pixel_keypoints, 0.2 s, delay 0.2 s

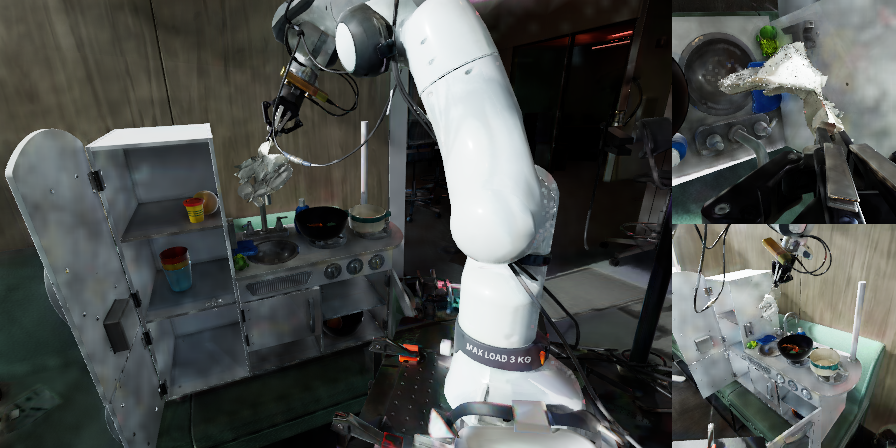R -189 -249 978, -46 88 9, -84 -40 -37, 9. Camera 418, -4 -95 -31

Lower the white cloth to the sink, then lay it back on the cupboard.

R456375534442432535436428539
